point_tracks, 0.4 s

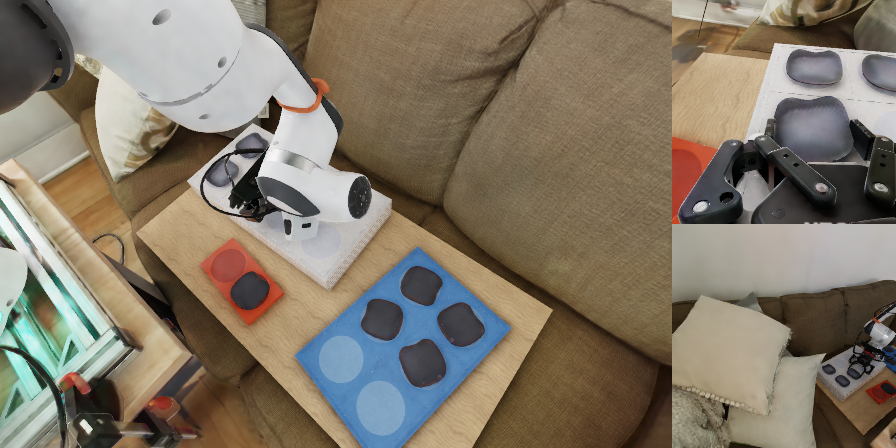R -194 -73 791, -68 -9 73, 51 -77 38, 75. Camera 880, -11 -50 -86
0: (281.5, 194.1, 0.704)
1: (239.4, 207.9, 0.772)
2: (264.2, 177.9, 0.809)

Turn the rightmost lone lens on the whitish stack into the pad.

0: (272.8, 184.7, 0.664)
1: (236.9, 194.4, 0.744)
2: (249.6, 173.8, 0.760)
